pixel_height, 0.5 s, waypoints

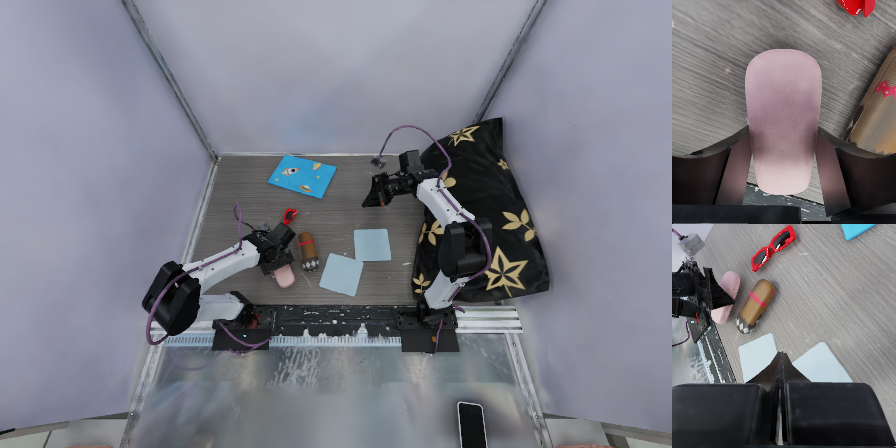R 93 766 527, -84 51 18, 47 53 70, 0. L -216 916 361, -14 93 35, 88 -5 48, 62. Camera 954, -1 87 50, 100 1 0

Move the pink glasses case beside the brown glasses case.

R365203188500500500500 L278265029501496506485
